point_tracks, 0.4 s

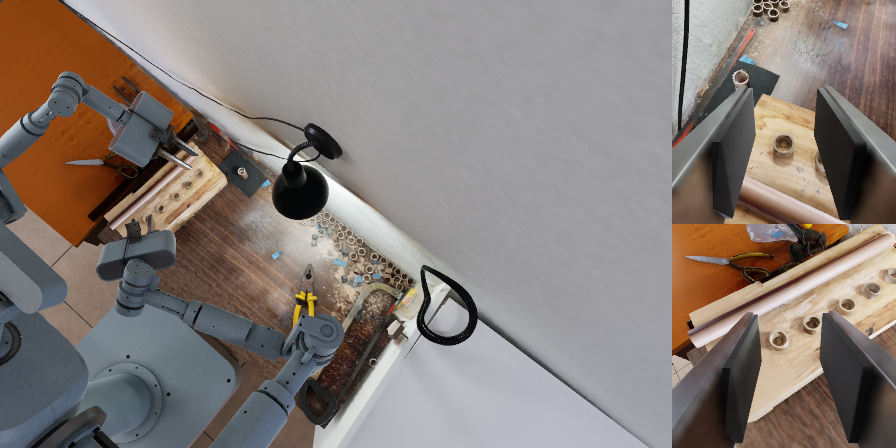R -459 0 1208, -23 -50 84, 96 -23 13, 33. L -369 -162 1272, 64 45 62, -34 89 -29, 32. Camera 1382, 2 -21 -98
0: (138.8, 251.4, 1.107)
1: (132.2, 226.8, 1.204)
2: (154.5, 221.6, 1.211)
10: (147.0, 132.6, 1.197)
11: (184.3, 168.4, 1.264)
12: (193.3, 150.6, 1.279)

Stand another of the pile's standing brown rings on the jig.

0: (139.8, 255.2, 1.086)
1: (132.9, 229.7, 1.182)
2: (156.1, 224.4, 1.189)
10: (147.0, 132.6, 1.197)
11: (184.3, 168.5, 1.264)
12: (193.3, 150.6, 1.279)
